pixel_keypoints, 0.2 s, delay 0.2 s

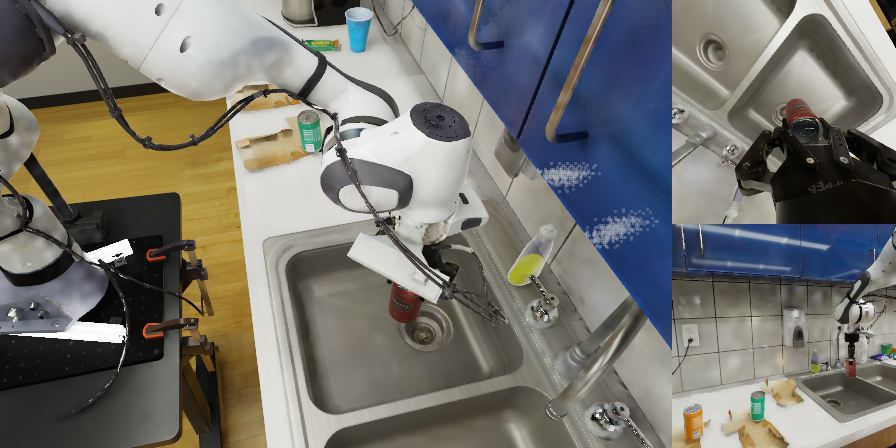R 123 105 758, 2 64 77, -84 -41 36, 58. Camera 789, 0 -64 -77

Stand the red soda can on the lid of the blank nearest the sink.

R566458549566536551550519535
